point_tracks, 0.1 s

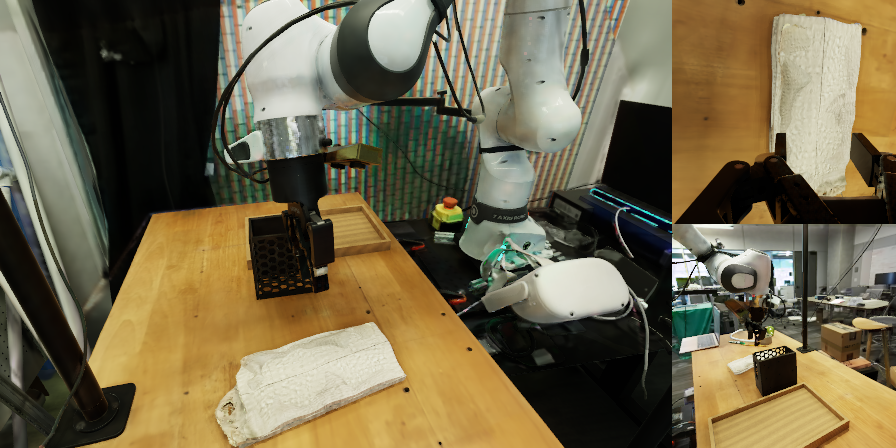R -32 77 487, 13 97 22, 40 15 -90, 49. Camera 434, 0 -88 -48
0: (300.2, 194.6, 0.460)
1: (305.7, 271.7, 0.517)
2: (322.6, 286.0, 0.456)

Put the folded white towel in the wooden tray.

0: (300.4, 232.7, 0.479)
1: (305.0, 303.2, 0.536)
2: (321.2, 320.9, 0.474)
